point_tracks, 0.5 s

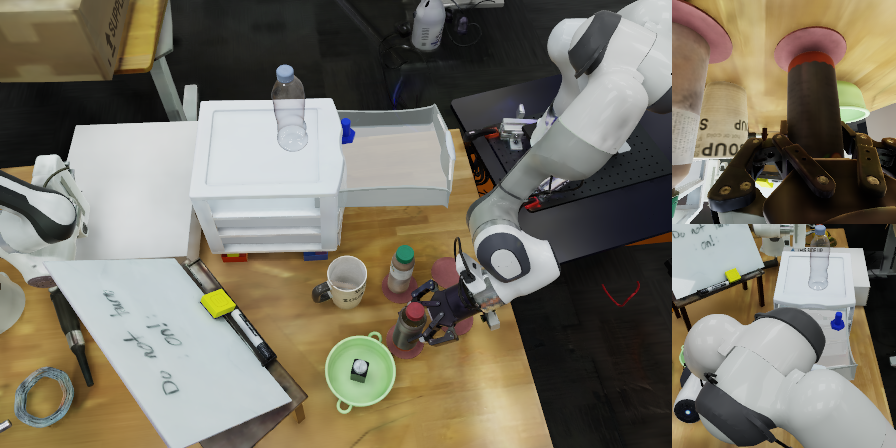R 159 227 1214, -79 47 39, 25 83 -49, 58. Camera 1255, 0 -52 -86
0: (455.3, 304.3, 1.167)
1: (402.2, 310.7, 1.233)
2: (413.5, 343.4, 1.195)

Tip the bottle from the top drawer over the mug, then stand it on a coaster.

0: (453.5, 305.3, 1.174)
1: (403.6, 319.7, 1.230)
2: (409.0, 335.6, 1.211)
